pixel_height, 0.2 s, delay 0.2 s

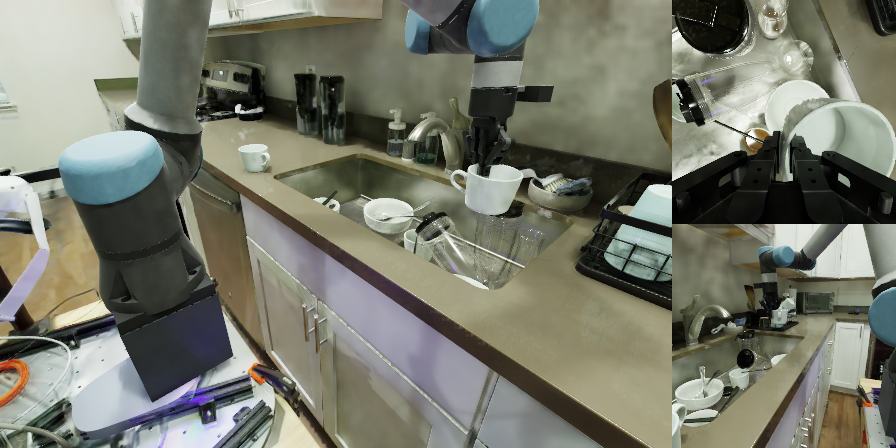R 277 217 583, 2 100 -9, 17 -10 -98, 8. Camera 348, -1 48 88, 100 1 0

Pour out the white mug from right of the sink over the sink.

R451158144500485500492
